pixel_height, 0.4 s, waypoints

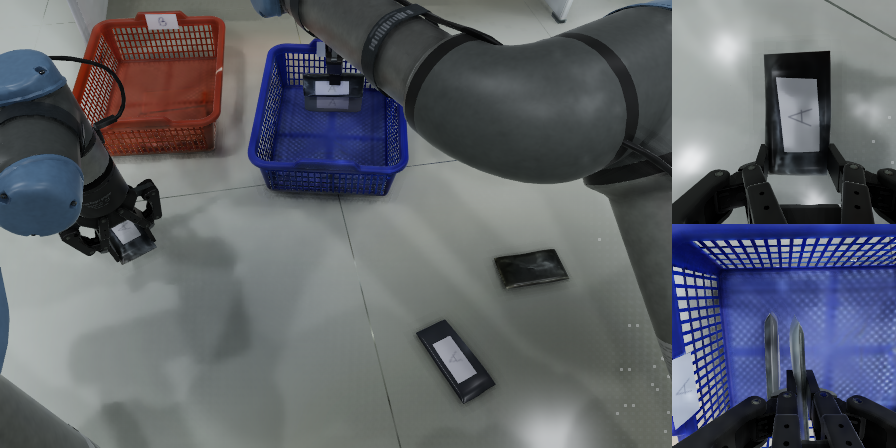R 9 593 784, 0 100 1, -5 1 -100, 10. L -298 636 430, 7 100 1, 81 -6 59, 52. Camera 703, 1 80 60, 100 -2 0

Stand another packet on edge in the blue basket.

R335089081500500500490 L141229086503507492460
